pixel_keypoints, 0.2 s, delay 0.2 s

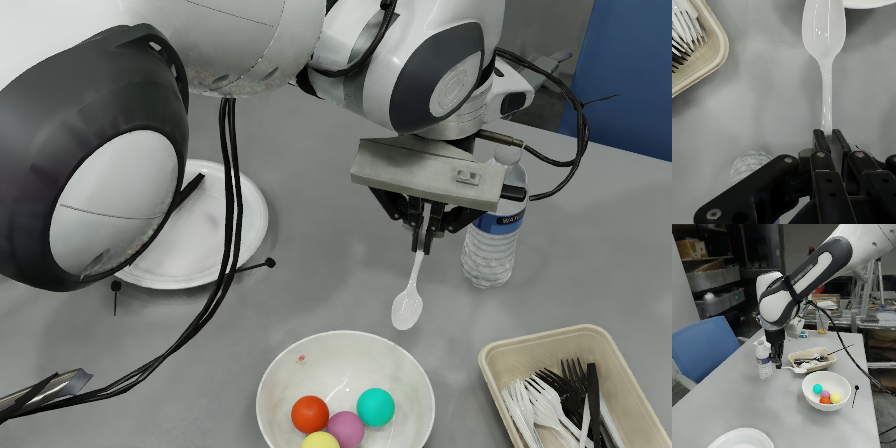R 93 17 975, -2 72 70, -96 -22 19, 9. Camera 835, 0 -71 -71

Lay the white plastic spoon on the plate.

R474331543482467536466460536
